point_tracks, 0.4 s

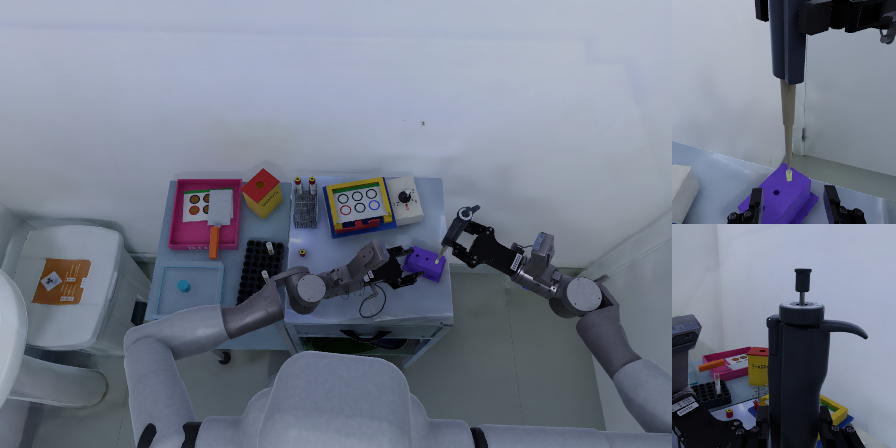R 242 20 971, -86 -47 19, 51 -79 34, 38. L 174 89 1074, 91 -18 37, 33 86 -38, 49. Camera 1134, 0 -40 -92
0: (509.4, 262.3, 0.947)
1: (448.6, 245.2, 0.961)
2: (460.5, 222.7, 0.980)
10: (366.0, 275.1, 1.030)
11: (419.1, 277.2, 1.061)
12: (407.1, 249.8, 1.087)

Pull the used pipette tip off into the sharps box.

0: (507.2, 264.4, 0.959)
1: (451.2, 239.9, 0.979)
2: (455.3, 232.2, 0.986)
10: (366.0, 275.1, 1.030)
11: (419.2, 277.3, 1.060)
12: (407.1, 249.6, 1.087)
